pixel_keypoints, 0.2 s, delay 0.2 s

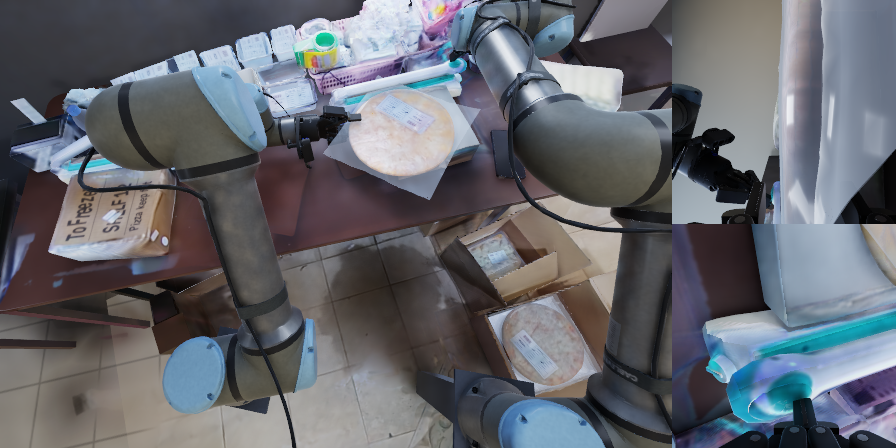R 337 -480 852, -32 10 94, -95 2 -32, 0. L 63 -284 850, 100 -7 -5, 7 39 92, 52. Camera 759, -9 -39 -92

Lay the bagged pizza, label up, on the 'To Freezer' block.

R650207504620253503614252503 L480357501522363496522340505
